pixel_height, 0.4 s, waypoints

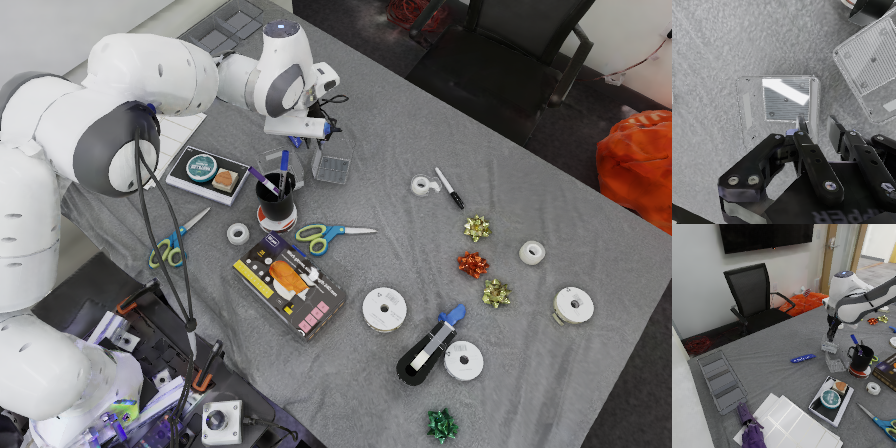R -54 941 705, 14 99 -3, -96 15 25, 28. Camera 1052, 0 89 45, 100 0 0

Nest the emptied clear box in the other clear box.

R314151077500494502499
